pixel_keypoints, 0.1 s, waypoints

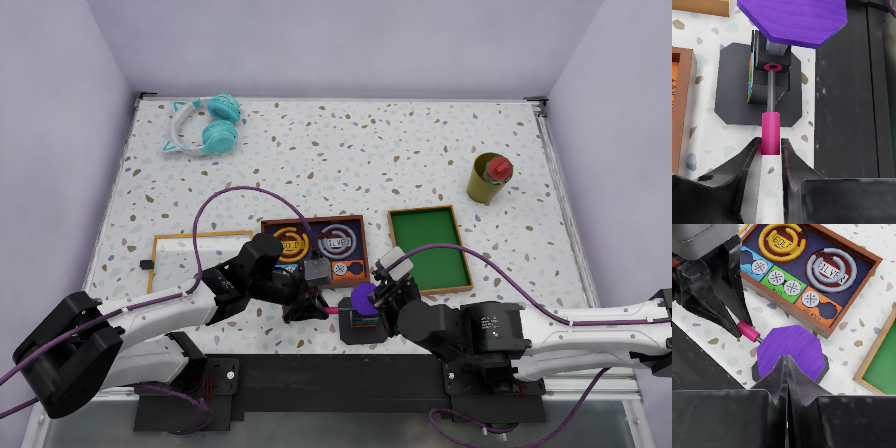R 66 131 825, -60 -38 70, 75 -56 34, 0. L -22 171 912, 88 27 39, 7 74 -66, 14. Camera 964, 1 -48 -88

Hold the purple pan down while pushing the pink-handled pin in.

R585661501532613501540603501 L433610500489634505489622495
